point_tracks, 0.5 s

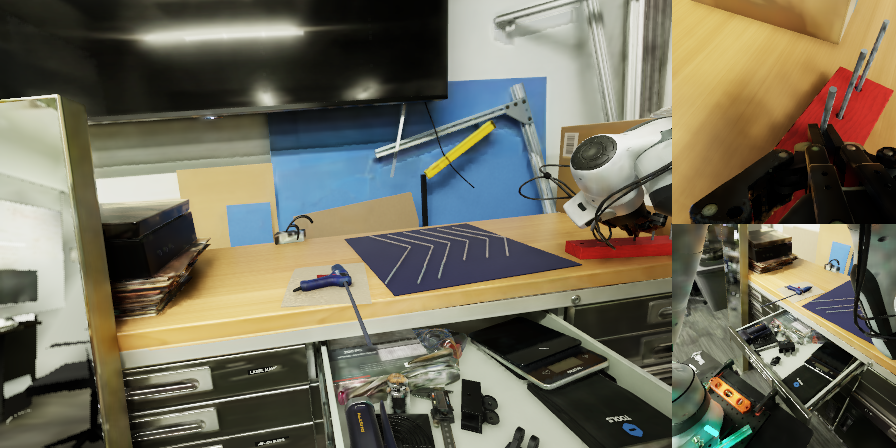R 698 16 765, 72 41 56, 55 15 -82, 3. Camera 298, -7 -97 -23
0: (622.0, 208.5, 0.698)
1: (627.8, 229.9, 0.774)
2: (640.7, 231.6, 0.755)

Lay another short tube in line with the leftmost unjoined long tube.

0: (625.3, 198.4, 0.687)
1: (631.7, 221.3, 0.762)
2: (643.1, 222.5, 0.745)
